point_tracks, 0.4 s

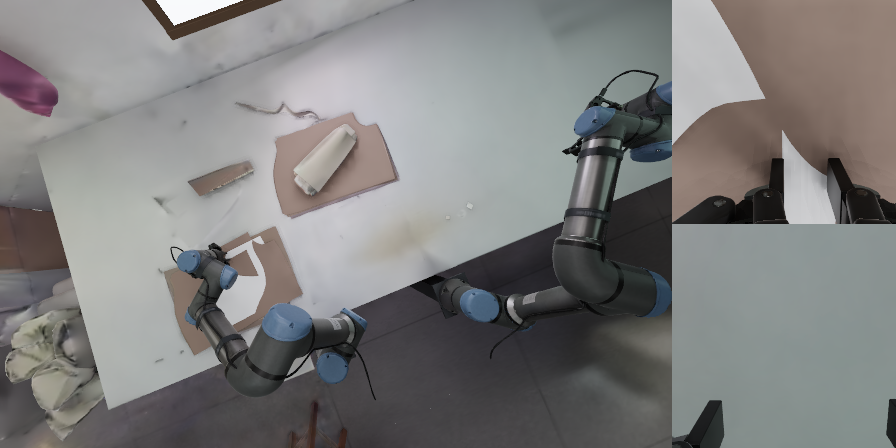R 842 -293 951, 0 9 100, 55 -83 7, 88. L -499 150 1202, -1 8 100, -48 -87 7, 26. Camera 1238, 0 -8 -100
0: (604.5, 127.1, 0.831)
1: (563.4, 154.4, 0.947)
2: (577.9, 130.0, 0.955)
10: (213.9, 258.3, 1.083)
11: (223.6, 252.6, 1.204)
12: (228.2, 261.6, 1.201)

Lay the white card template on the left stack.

0: (604.5, 127.1, 0.831)
1: (563.5, 154.4, 0.947)
2: (577.9, 130.0, 0.955)
10: (214.1, 258.4, 1.084)
11: (223.1, 251.3, 1.205)
12: (229.1, 263.0, 1.201)
